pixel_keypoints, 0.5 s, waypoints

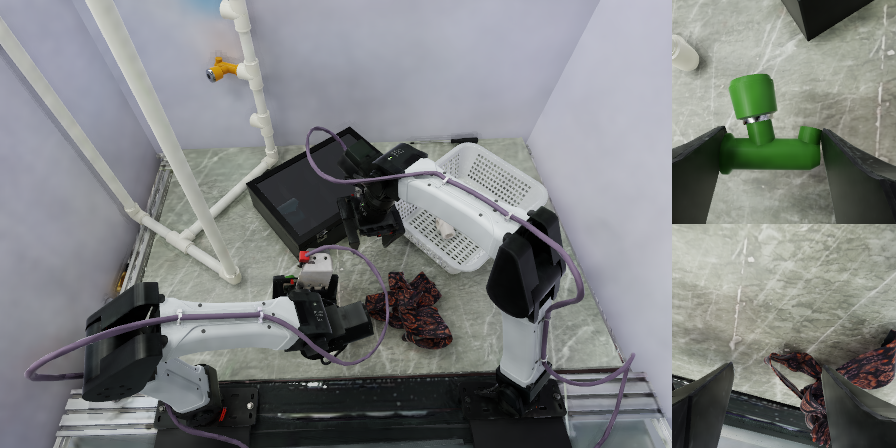R 70 42 824, -13 41 90, 96 -18 22, 66. L -79 148 796, -23 -41 88, 97 0 26, 71. Camera 851, -2 -57 -82

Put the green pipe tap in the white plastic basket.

R518512480488558473524547478 L506673486512604479474608484
